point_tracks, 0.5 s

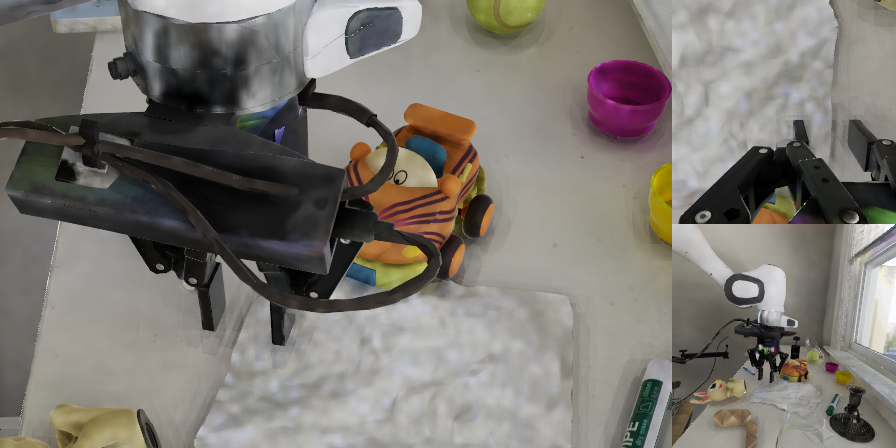R -49 50 596, 0 73 68, -97 -17 19, 38. Camera 470, 0 -73 -68
0: (233.0, 145.9, 0.514)
1: (297.4, 322.8, 0.591)
2: (199.6, 303.9, 0.601)

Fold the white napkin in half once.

0: (233.2, 157.1, 0.525)
1: (296.4, 329.7, 0.601)
2: (200.1, 310.9, 0.612)
